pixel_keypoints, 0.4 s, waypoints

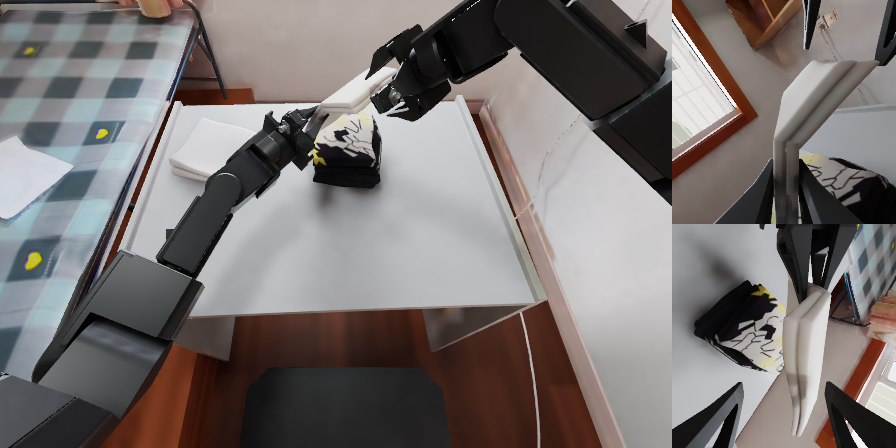R 77 -213 488, -50 2 87, -57 -76 -31, 64. L -30 -199 544, 66 -69 29, 68 72 15, 18. Base. Camera 572, 0 -50 -86

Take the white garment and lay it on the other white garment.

R632228409576330433548251425 L408398504459351532453337530 B500500499
